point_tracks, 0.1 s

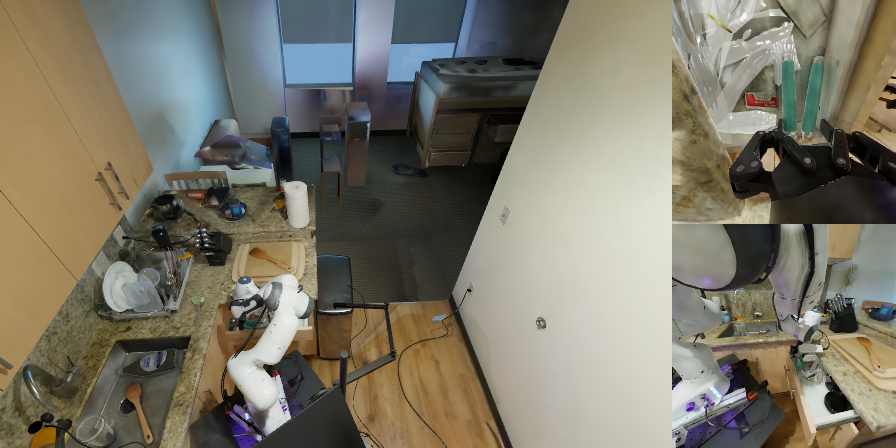R -525 564 1805, -19 82 55, 6 56 -82, 68. Camera 1547, 0 -75 -67
0: (243.7, 309.5, 1.740)
1: (244.4, 317.5, 1.842)
2: (241.6, 330.3, 1.769)

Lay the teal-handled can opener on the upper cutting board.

0: (243.3, 309.7, 1.746)
1: (244.2, 317.5, 1.848)
2: (241.2, 330.3, 1.776)
